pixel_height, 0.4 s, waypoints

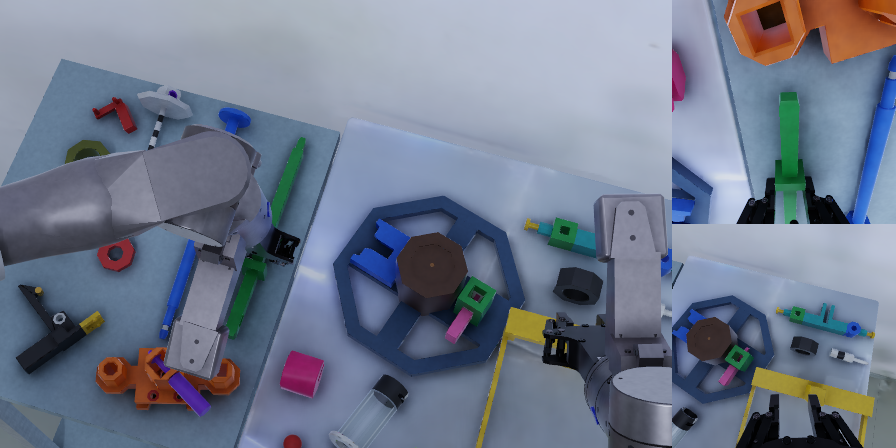R 214 880 294, 2 82 57, 100 0 -3, 27. L -77 1016 421, 6 98 20, -95 0 30, 25. Camera 1031, 0 91 41, 100 0 0

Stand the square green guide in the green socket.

R583326152500500500499 L261248016500500500497
